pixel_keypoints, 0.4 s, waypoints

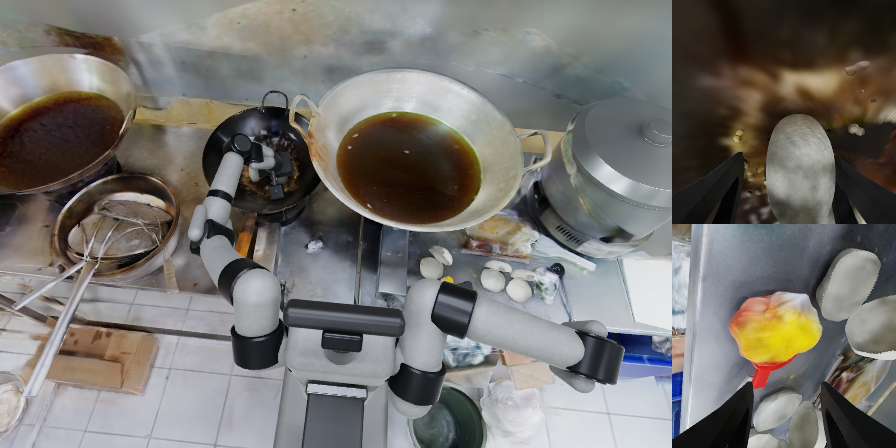R 355 208 1155, 8 -5 100, -23 -97 -3, 42. L -172 -162 1268, 18 20 96, -97 17 14, 52. Camera 1185, 1 -51 -86

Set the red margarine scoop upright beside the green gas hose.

R641603515633623502634596515 L429386422430413431456404429
